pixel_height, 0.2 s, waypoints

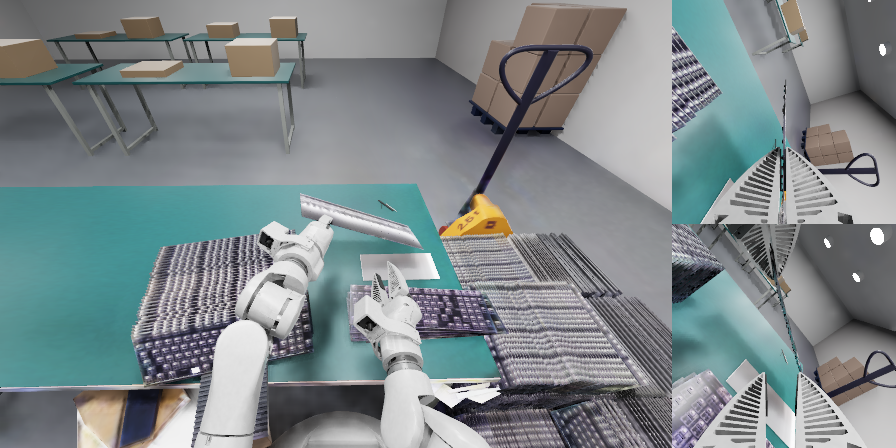R 120 532 421, 3 20 98, 62 -77 14, 39. L -22 457 530, 23 31 92, 37 -90 21, 4. Base. Camera 675, 0 66 75, 100 0 0

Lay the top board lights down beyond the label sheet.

R387272144498501508501 L334219209498496495496 B500500500
